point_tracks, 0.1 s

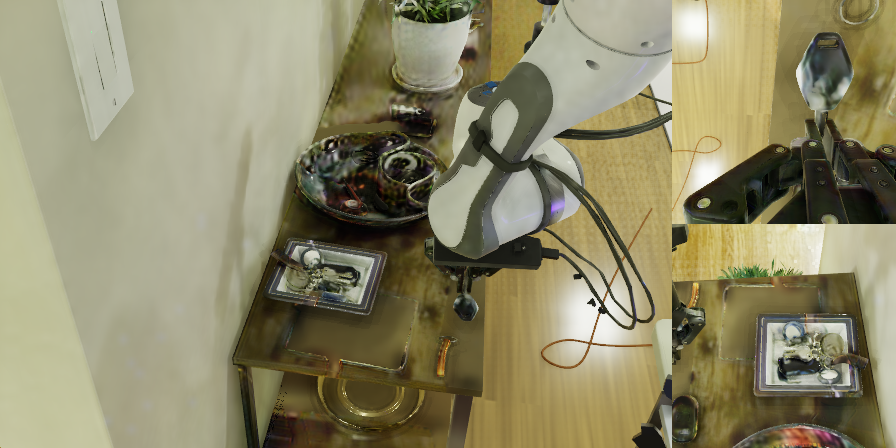R 189 88 1113, 1 70 72, -100 -4 6, 8. Camera 803, 0 -78 -62
0: (473.6, 227.1, 1.027)
1: (473.8, 283.8, 1.112)
2: (454.5, 282.8, 1.114)

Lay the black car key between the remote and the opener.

0: (464.9, 228.6, 1.047)
1: (462.1, 283.0, 1.134)
2: (448.6, 282.2, 1.135)
